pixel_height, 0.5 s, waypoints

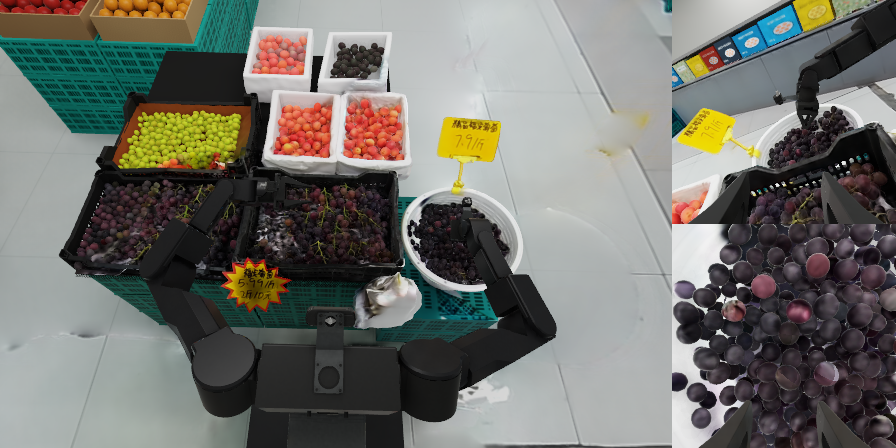R 450 1105 622, 1 90 43, 100 0 -2, 35. L -60 845 591, 100 1 -2, -2 42 -91, 39. Camera 1181, 2 86 51, 100 -2 0

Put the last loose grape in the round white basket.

done
